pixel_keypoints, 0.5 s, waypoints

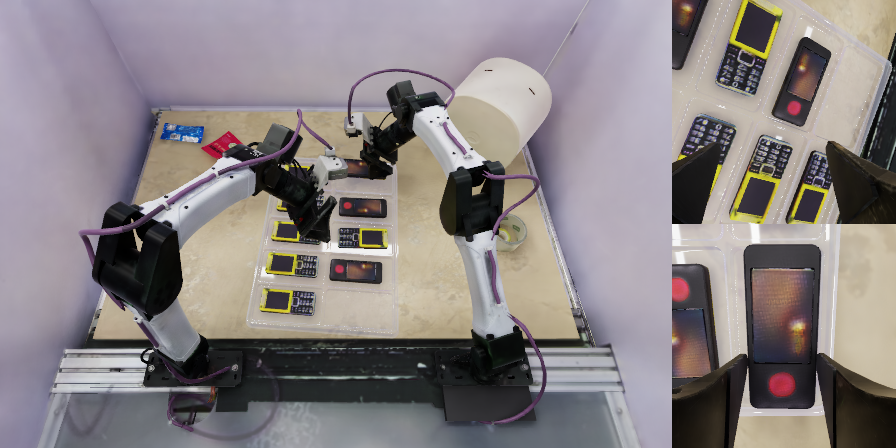R 92 -155 989, -62 34 71, 7 -88 48, 55. L -32 -3 824, 70 37 61, 31 61 -73, 86. Camera 859, 1 -48 -88

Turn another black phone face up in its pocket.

R571391413532434426530400408 L398479408466471329456464386
